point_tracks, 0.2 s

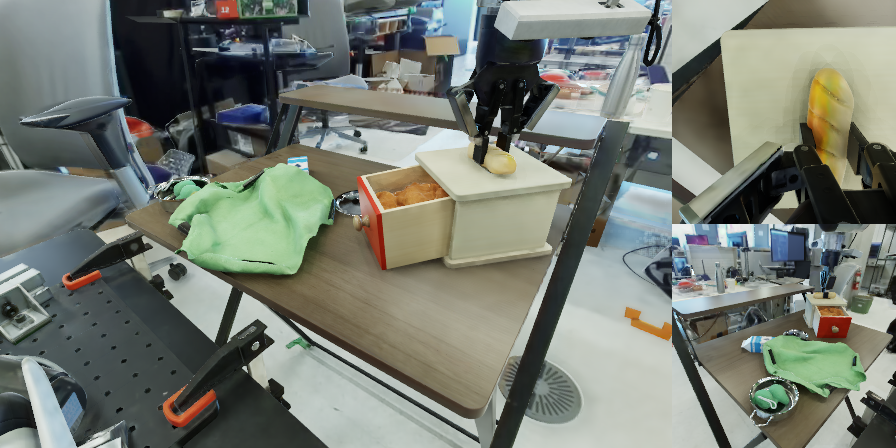R 207 -95 506, 4 86 51, -99 11 -12, 28. Camera 315, -4 -86 -52
0: (508.8, 55.2, 0.444)
1: (507.8, 151.1, 0.508)
2: (474.3, 154.4, 0.503)

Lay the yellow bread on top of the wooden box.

0: (509.1, 55.3, 0.444)
1: (516.2, 150.4, 0.510)
2: (465.8, 155.3, 0.501)
